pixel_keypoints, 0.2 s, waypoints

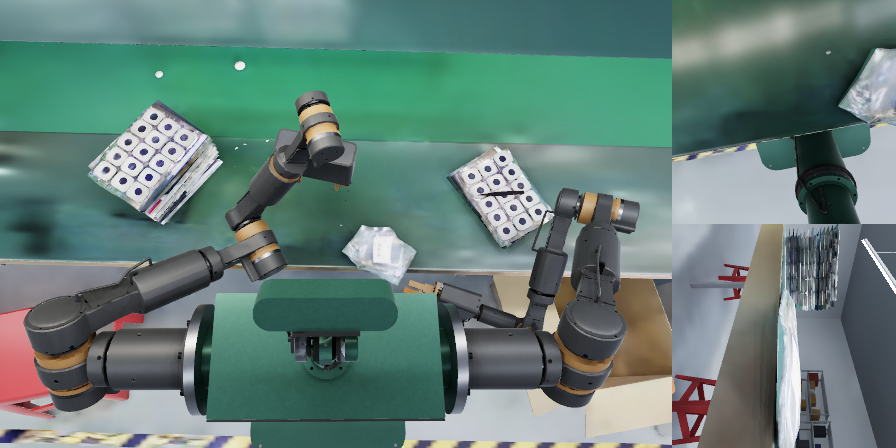R 179 152 1132, -94 -33 11, 1 -33 -94, 70. L -37 -87 976, -1 33 94, 98 21 -7, 72. Camera 1122, 1 -33 -94

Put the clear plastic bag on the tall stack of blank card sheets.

R602602507552582503557570509 L480396500
